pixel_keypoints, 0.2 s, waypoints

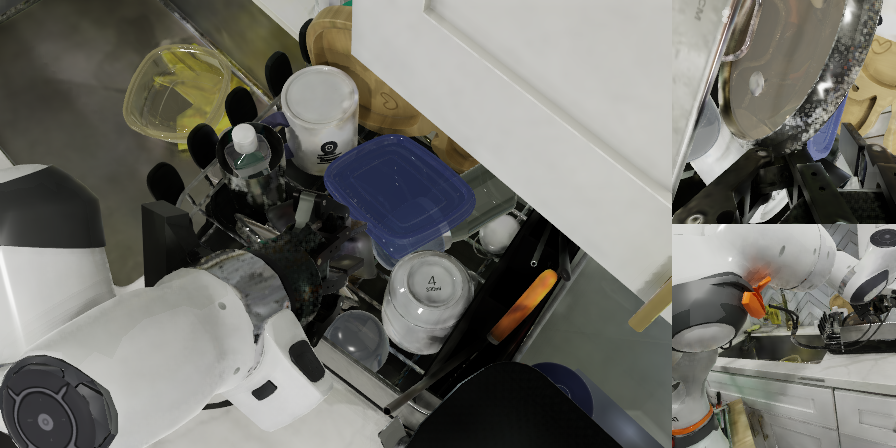R 14 20 678, 48 -22 85, 7 -95 -29, 32. Camera 780, 0 -46 -89

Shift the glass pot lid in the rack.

R463527466533558467536473484
